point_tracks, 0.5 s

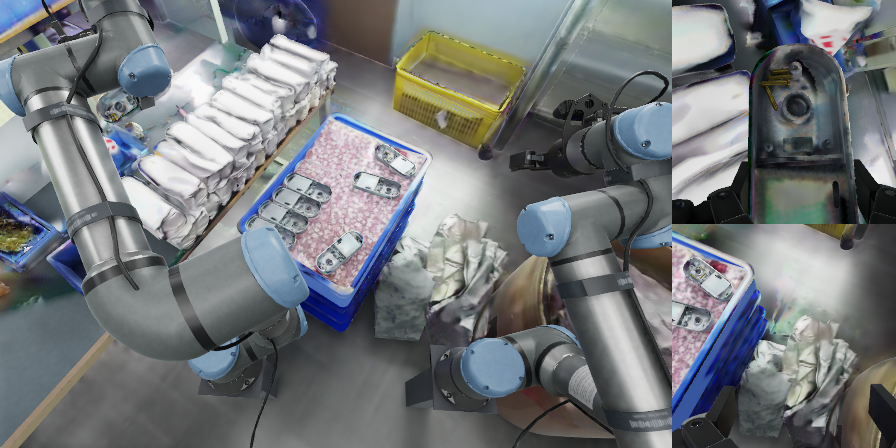R 428 -120 787, 2 1 100, 100 7 -2, 87. L -441 -289 804, -35 23 91, -53 -85 1, 66. Camera 1046, 1 -49 -87
0: (568.5, 158.0, 0.667)
1: (509.2, 166.7, 0.788)
2: (559.2, 170.3, 0.786)
10: (126.5, 57.9, 0.695)
11: (125.9, 76.4, 0.805)
12: (146.4, 109.4, 0.804)

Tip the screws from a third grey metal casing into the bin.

10: (43.0, 141.7, 0.697)
11: (70.6, 166.8, 0.812)
12: (85.5, 182.3, 0.801)
